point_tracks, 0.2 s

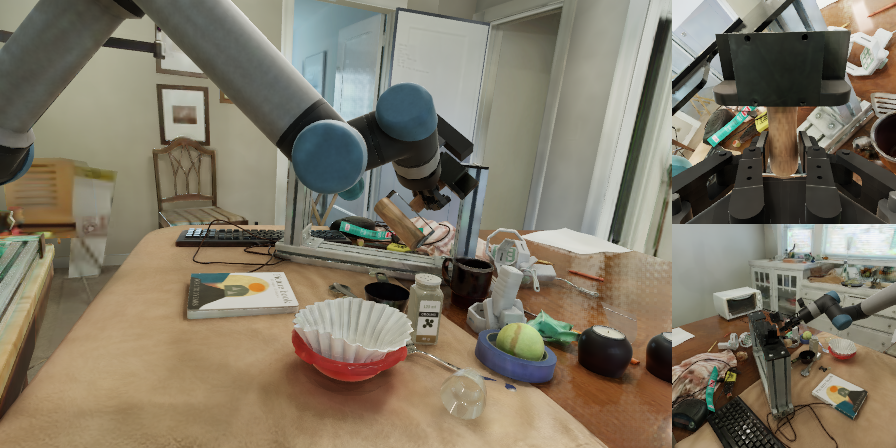R 169 -53 788, 27 33 90, 58 69 -43, 26. Camera 312, 8 -97 -22
0: (417.9, 168.3, 0.680)
1: (415.7, 188.9, 0.798)
2: (431.8, 204.7, 0.778)

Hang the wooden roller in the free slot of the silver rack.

0: (422.2, 173.3, 0.676)
1: (421.8, 192.9, 0.792)
2: (430.2, 198.9, 0.785)
